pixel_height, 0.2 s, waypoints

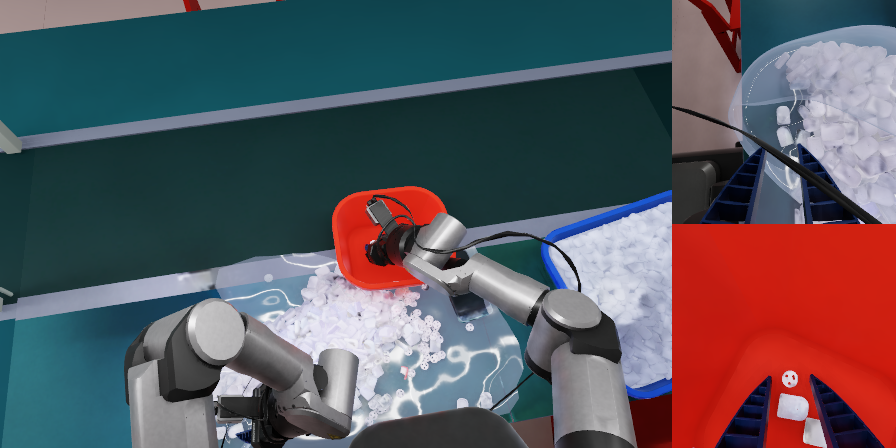R 97 1089 460, -30 85 43, 82 0 57, 38. L -175 1008 56, -63 77 -10, -8 7 99, 30. Camera 1102, 0 91 42, 100 0 0

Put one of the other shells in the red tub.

R376243015500500499501 L243424094500500500499
